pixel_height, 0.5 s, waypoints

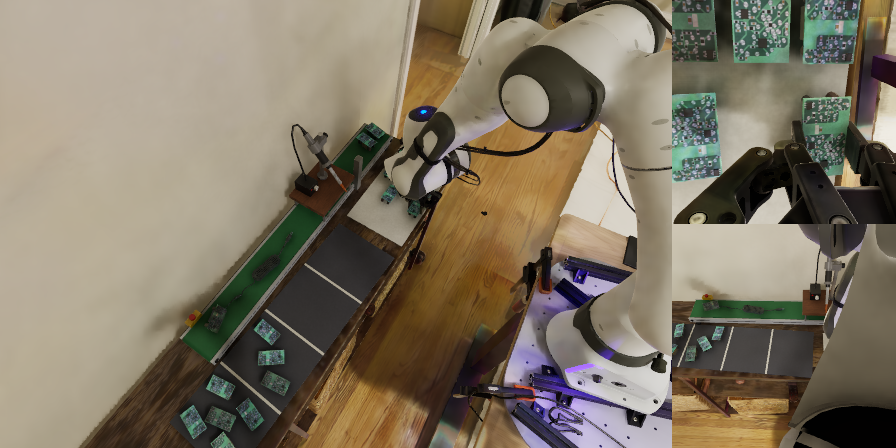R 236 964 632, 12 99 -8, 82 -14 -55, 34. Camera 993, 0 86 51, 100 0 0

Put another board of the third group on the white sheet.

R416207030500500500466
